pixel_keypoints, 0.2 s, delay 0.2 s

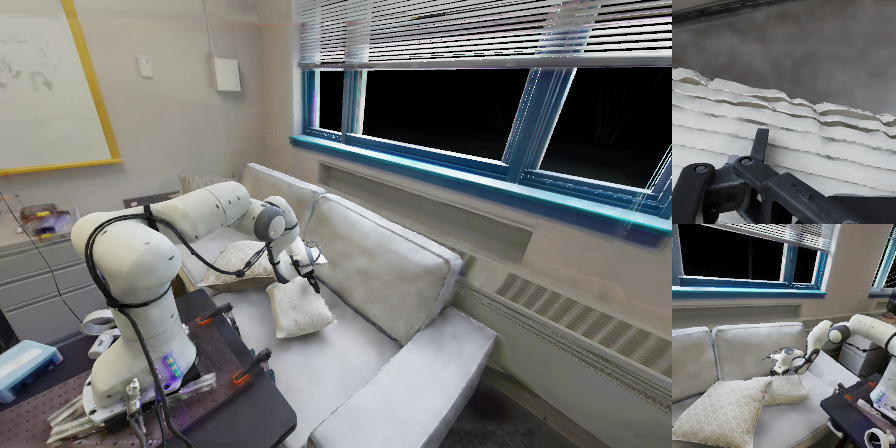R -107 323 1363, 28 76 59, 46 44 -78, 85. Camera 998, 4 -90 -44

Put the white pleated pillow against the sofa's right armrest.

R464584464469599464475620460
